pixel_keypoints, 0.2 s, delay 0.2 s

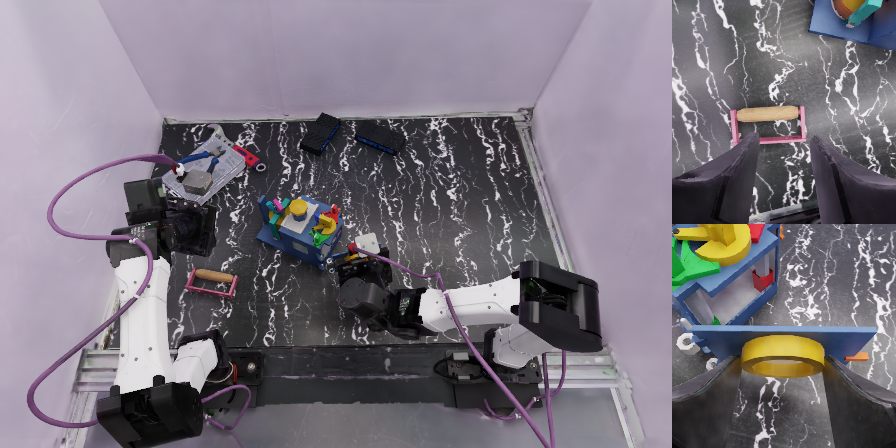R 51 83 928, -21 -65 73, 97 -25 5, 60. L -277 29 861, 18 -15 97, 97 21 -14, 36. Camera 962, -1 -50 -87

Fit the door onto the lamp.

R530608511508547506523542506 L337539500380525501358517500
